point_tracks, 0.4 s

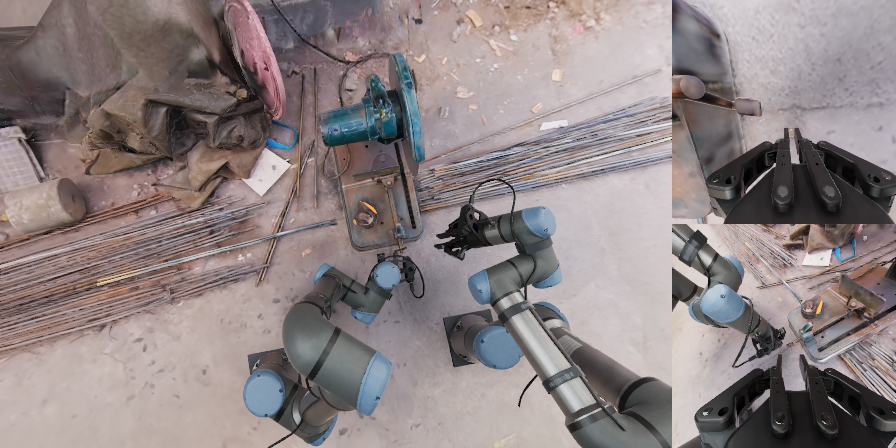R 310 52 1161, -57 19 80, 28 -87 41, 29. L 171 172 1424, 8 8 99, 15 98 -9, 11. Camera 1467, 0 -16 -99
0: (474.9, 234.7, 1.065)
1: (438.9, 248.8, 1.151)
2: (441.7, 234.3, 1.170)
10: (384.2, 272.6, 1.305)
11: (383.4, 275.3, 1.423)
12: (382.0, 266.9, 1.425)

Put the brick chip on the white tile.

0: (475.0, 234.8, 1.065)
1: (439.0, 248.8, 1.151)
2: (441.7, 234.3, 1.171)
10: (383.0, 273.3, 1.278)
11: (382.0, 274.4, 1.396)
12: (381.1, 268.9, 1.398)
